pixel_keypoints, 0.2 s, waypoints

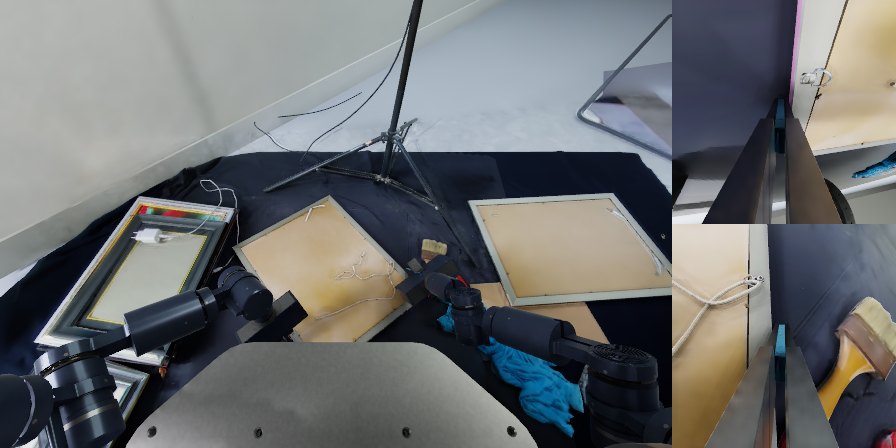R 225 145 991, -18 -4 98, 82 -56 13, 0. L -116 327 858, 30 69 66, 77 -58 25, 0. Base. Camera 904, 1 -59 -81

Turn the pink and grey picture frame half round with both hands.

R589581504569570503574565503 L440650500462677499456686499 B500500500
